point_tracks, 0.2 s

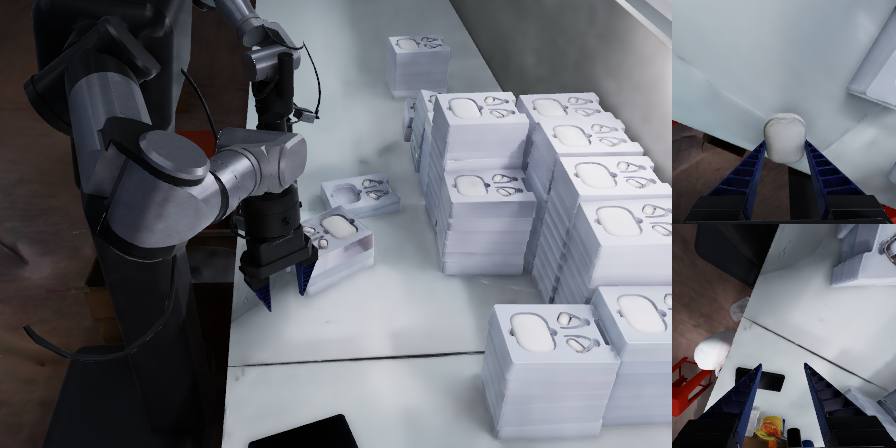R -87 126 1101, 1 78 63, 82 -36 44, 63. L -147 -138 1596, 2 78 62, 59 50 -64, 57. Camera 935, 0 -78 -62
0: (280.3, 244.3, 1.025)
1: (263.7, 307.8, 1.082)
2: (305.2, 287.7, 1.119)
10: (272.8, 125.6, 1.522)
11: (284.8, 175.2, 1.571)
12: (268.5, 161.5, 1.621)

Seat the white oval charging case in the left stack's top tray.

0: (280.3, 244.3, 1.025)
1: (263.6, 307.9, 1.082)
2: (305.3, 287.7, 1.119)
10: (282.0, 118.7, 1.503)
11: (291.9, 164.6, 1.568)
12: (282.8, 158.8, 1.590)
